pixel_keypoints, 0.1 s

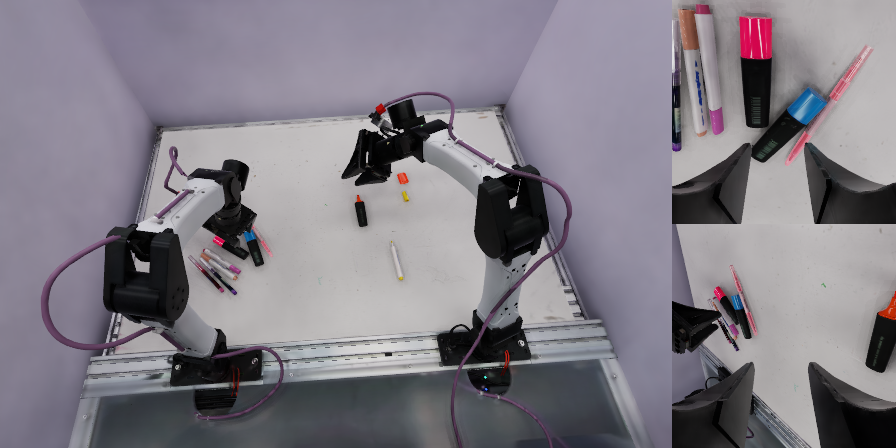R 42 -119 907, -71 15 69, 70 25 67, 45. L -243 29 922, -25 34 90, 46 -78 43, 43. Camera 889, -2 -48 -87

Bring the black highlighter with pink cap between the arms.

R557408488506418483525433490 L399496502405505503389537498
